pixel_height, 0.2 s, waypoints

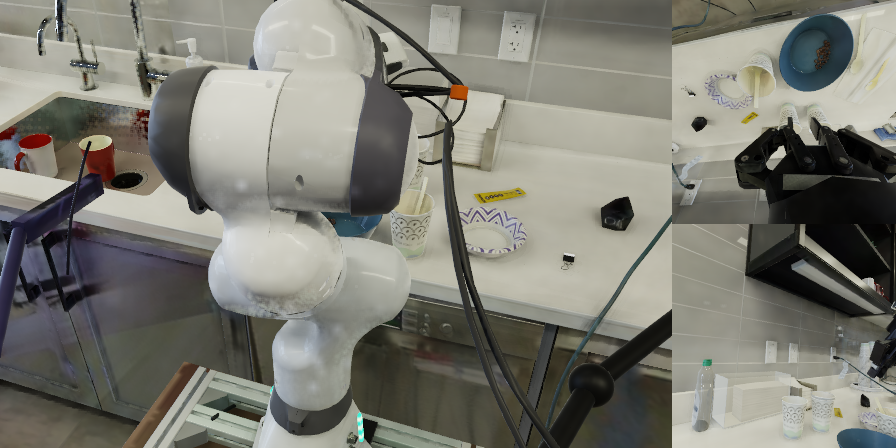R 58 559 1049, 21 87 44, -88 -3 47, 35. Camera 790, 0 58 81, 100 1 0

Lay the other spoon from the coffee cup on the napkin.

R392144222497500498501
